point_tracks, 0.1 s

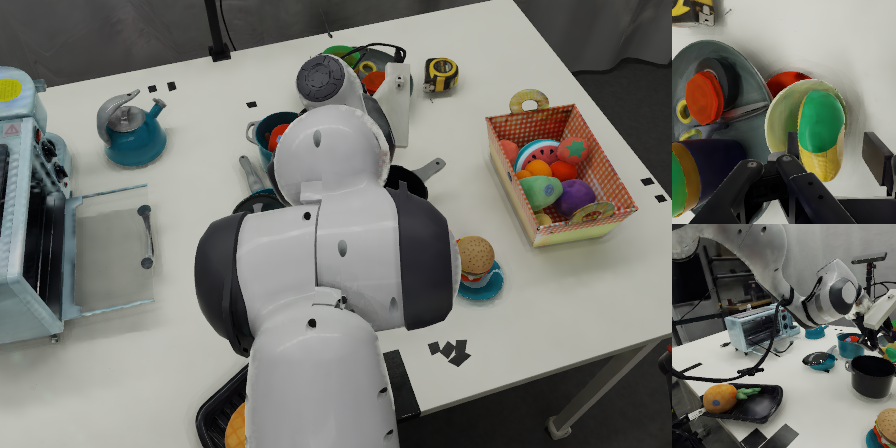R 55 -172 1143, 23 6 97, -3 100 -6, 52. Camera 926, 0 -57 -82
0: (352.7, 118.4, 1.026)
1: (365.8, 114.3, 1.145)
2: (364.9, 151.9, 1.141)

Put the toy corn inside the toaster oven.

0: (351.4, 119.9, 1.051)
1: (362.6, 117.3, 1.172)
2: (361.9, 154.0, 1.166)
